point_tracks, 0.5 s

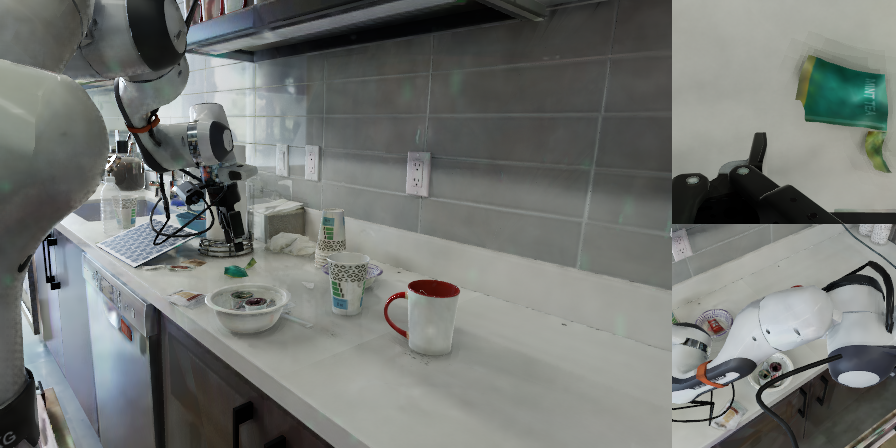R -251 57 1124, 13 95 29, -45 -21 87, 85. Camera 366, 3 -98 -20
0: (225.4, 200.6, 1.089)
1: (240.7, 252.6, 1.079)
2: (229.7, 242.0, 1.170)

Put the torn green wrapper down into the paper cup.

0: (219.5, 205.8, 1.101)
1: (233.4, 257.5, 1.087)
2: (224.6, 247.1, 1.179)
